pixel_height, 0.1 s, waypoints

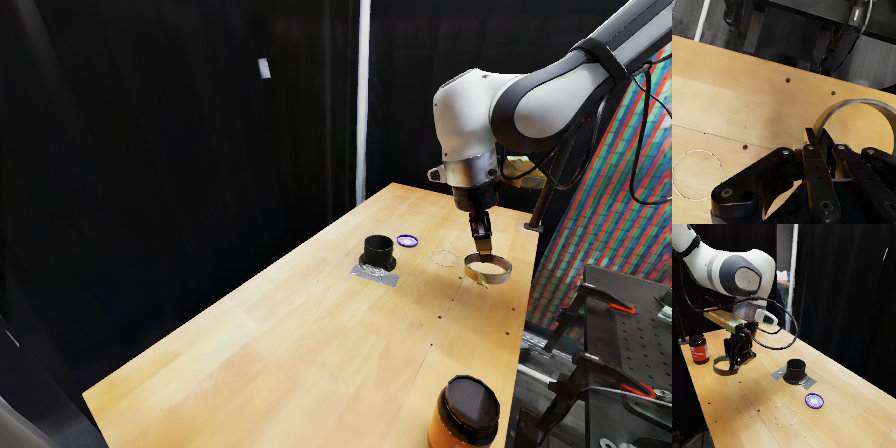R 307 341 457, 32 93 -17, -38 -4 -92, 5. Camera 478, -1 50 87, 100 1 0

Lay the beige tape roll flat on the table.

R439250137497501497495
